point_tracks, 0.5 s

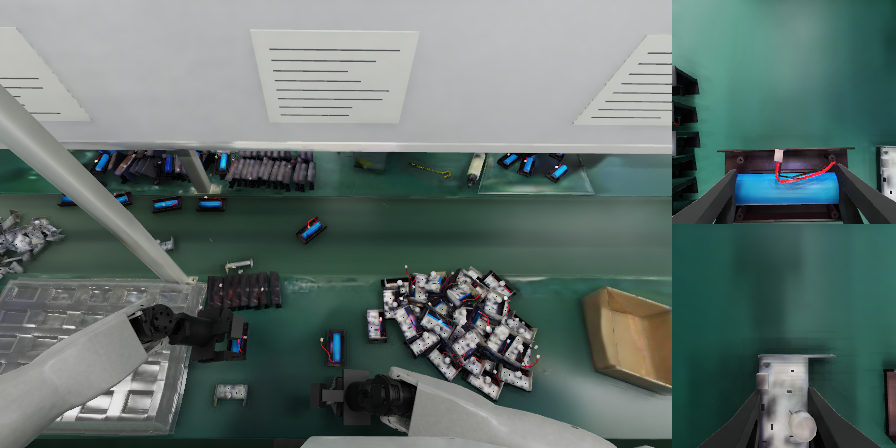R -1 396 758, -50 42 76, 1 -87 49, 28. L -230 266 765, 53 40 75, 4 87 -49, 62. Base. Head 0 60. Camera 878, 1 -49 -87
0: (365.5, 396.1, 0.668)
1: (335.3, 409.7, 0.746)
2: (335.6, 385.7, 0.770)
10: (192.0, 331.1, 0.675)
11: (234.3, 358.3, 0.745)
12: (238.3, 321.4, 0.785)
base: (0.000, 0.000, 0.000)
head: (0.000, 1.052)

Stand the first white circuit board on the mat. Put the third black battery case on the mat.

0: (365.5, 396.0, 0.668)
1: (335.5, 402.3, 0.754)
2: (335.6, 392.5, 0.763)
10: (199.7, 340.5, 0.713)
11: (239.6, 358.0, 0.791)
12: (242.1, 340.3, 0.811)
